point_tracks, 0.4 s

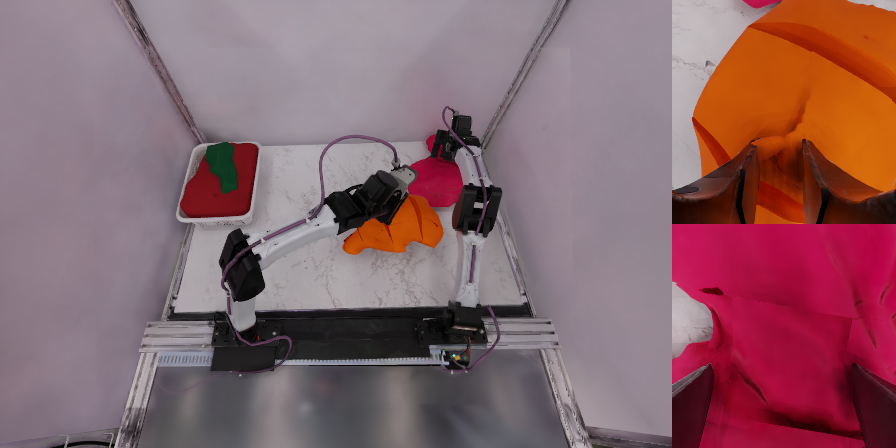R 429 -259 1172, 22 -23 95, 96 24 -17, 85. L 159 -45 867, 60 -21 77, 69 61 -38, 25. Camera 972, -3 -49 -87
0: (451.9, 157.2, 1.058)
1: (433.8, 153.9, 1.181)
2: (461.8, 159.3, 1.163)
10: (369.9, 216.1, 0.775)
11: (397.9, 212.9, 0.859)
12: (385.8, 203.6, 0.876)

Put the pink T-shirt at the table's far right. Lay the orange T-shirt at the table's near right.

0: (467.5, 146.2, 0.901)
1: (444.0, 141.2, 1.021)
2: (477.0, 146.1, 1.005)
10: (396.6, 223.8, 0.799)
11: (424.1, 218.7, 0.873)
12: (419.4, 213.8, 0.882)
